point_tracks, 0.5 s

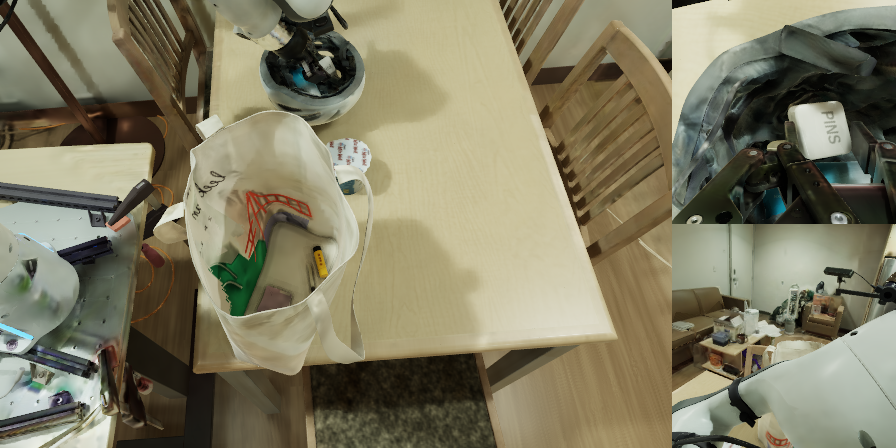R -31 -340 1043, 47 15 87, 31 89 -32, 44. Camera 852, -1 -47 -88
0: (291.5, 41.6, 0.938)
1: (317.3, 56.8, 1.053)
2: (326.2, 79.8, 1.032)

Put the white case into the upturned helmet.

0: (292.3, 48.2, 0.960)
1: (319.8, 69.9, 1.069)
2: (323.8, 78.8, 1.060)
